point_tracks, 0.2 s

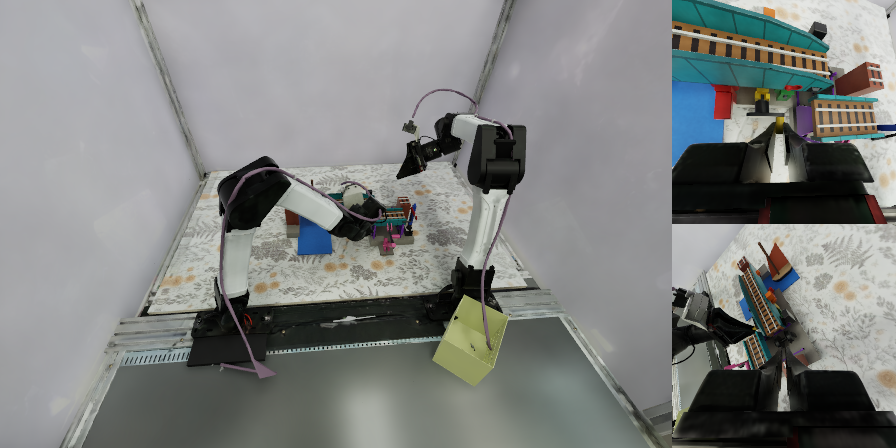R 211 -165 941, -86 27 43, 36 -28 89, 4. L 75 9 925, 9 -22 97, 97 -21 -14, 13. Camera 707, 0 -73 -69
0: (436.1, 161.4, 0.889)
1: (398.9, 174.8, 0.930)
2: (400.0, 173.9, 0.952)
10: (358.8, 236.4, 0.809)
11: (364.1, 225.5, 0.923)
12: (354.1, 227.7, 0.928)

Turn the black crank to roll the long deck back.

0: (436.1, 161.3, 0.889)
1: (398.9, 174.8, 0.930)
2: (400.0, 173.8, 0.952)
10: (359.5, 239.9, 0.816)
11: (363.1, 227.9, 0.930)
12: (354.3, 230.0, 0.934)
